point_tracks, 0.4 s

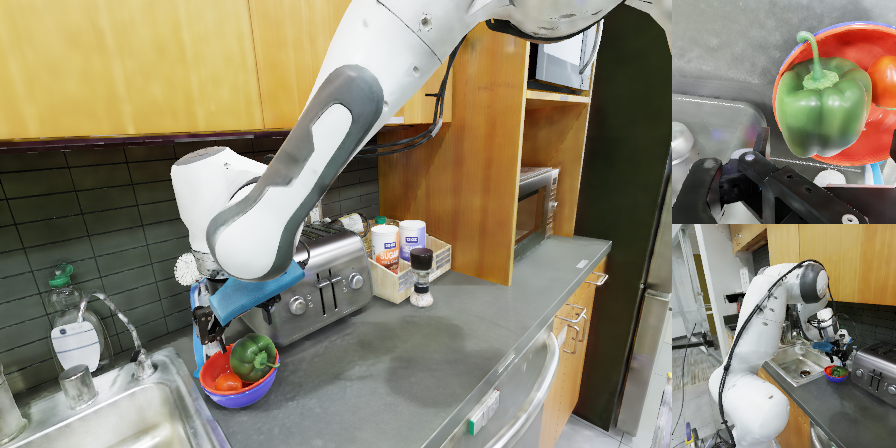R -165 207 573, 4 87 50, -75 35 -56, 86. Camera 438, -7 -96 -26
0: (233.4, 286.2, 0.513)
1: (271.5, 320.8, 0.603)
2: (219.1, 352.9, 0.543)

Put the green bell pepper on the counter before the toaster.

0: (236.4, 300.9, 0.530)
1: (274.7, 333.1, 0.617)
2: (222.8, 363.9, 0.562)
